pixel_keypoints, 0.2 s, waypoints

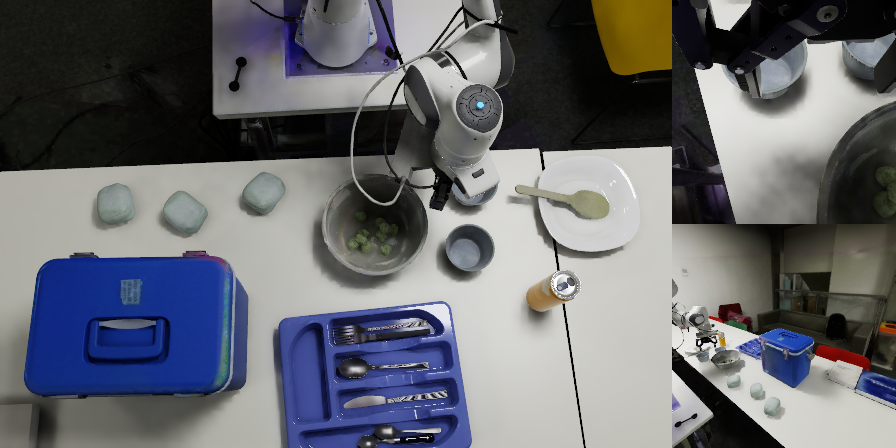R 207 -82 1196, 0 25 97, -27 93 -24, 87. Camera 1248, -1 -28 -96

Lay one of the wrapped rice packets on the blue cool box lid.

R594409498592407499579480497
